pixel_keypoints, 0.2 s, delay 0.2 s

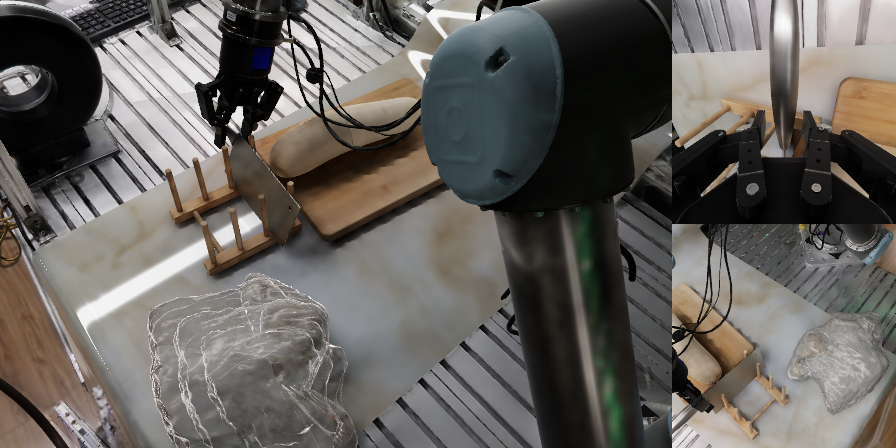R -160 -133 888, -25 81 54, 75 -19 63, 40. Camera 709, 3 -60 -80

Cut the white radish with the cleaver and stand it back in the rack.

R409265500392376514403374486
